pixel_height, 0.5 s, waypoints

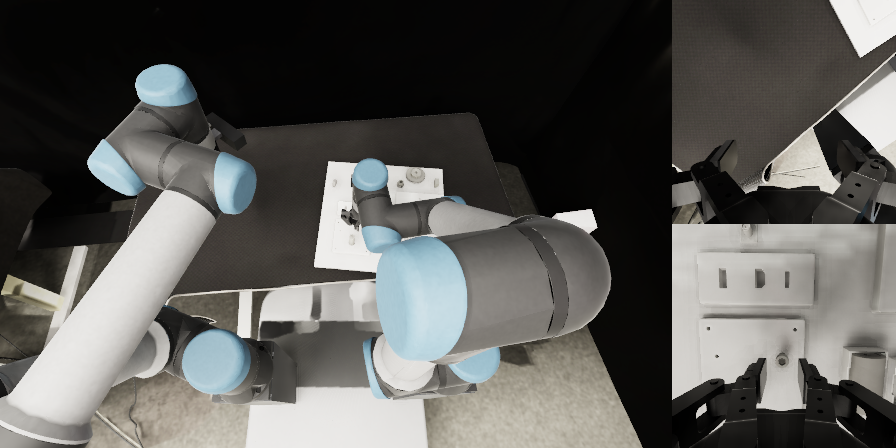R 64 887 467, 1 100 9, 100 0 -10, 28. L -269 637 417, -3 100 -2, 77 1 -64, 85. Camera 949, -2 88 47, 100 2 0

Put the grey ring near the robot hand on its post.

R392184061492500500501 L220195312
